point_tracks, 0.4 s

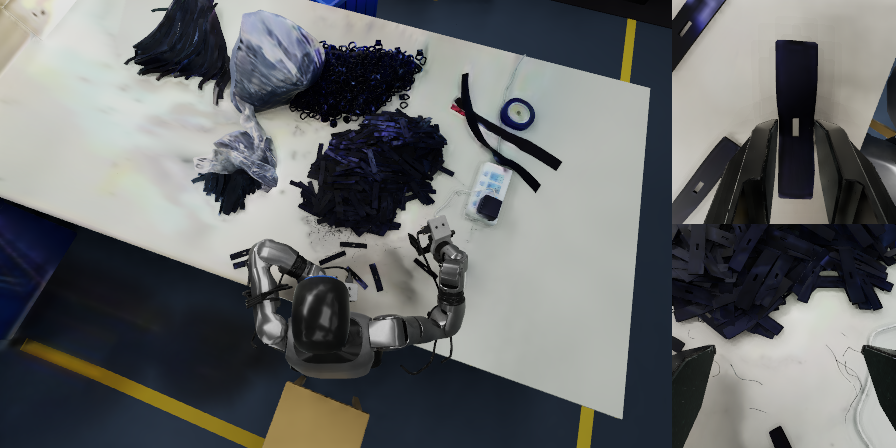R 260 20 1022, -30 -46 84, 93 -34 15, 82. L 3 230 1077, 30 35 89, -6 94 -34, 20. Camera 1133, -1 -32 -95
0: (446.1, 251.9, 0.922)
1: (407.8, 236.7, 1.015)
2: (438.1, 225.1, 1.030)
10: (324.3, 290.5, 0.970)
11: (336.6, 303.6, 1.070)
12: (337.4, 290.6, 1.084)

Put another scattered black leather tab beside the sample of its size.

0: (446.1, 251.9, 0.922)
1: (407.8, 236.7, 1.015)
2: (438.1, 225.0, 1.030)
10: (293.3, 272.6, 0.980)
11: (307.7, 283.6, 1.085)
12: (307.7, 275.4, 1.093)
